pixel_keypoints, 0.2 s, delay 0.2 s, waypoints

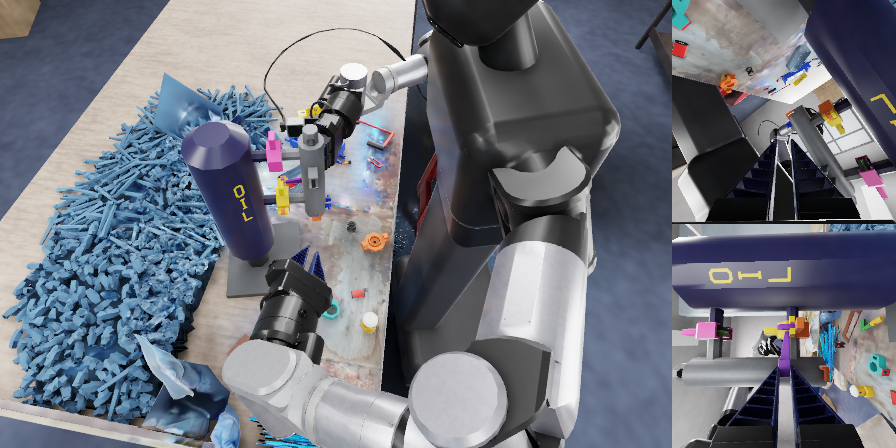R -56 -100 784, -41 76 -51, -1 55 83, 15. L -47 55 709, 12 -52 85, -78 -57 -24, 19. Camera 887, 0 -53 -85

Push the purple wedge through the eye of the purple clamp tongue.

R495374500471424508472434492 L462608500468536501482551499
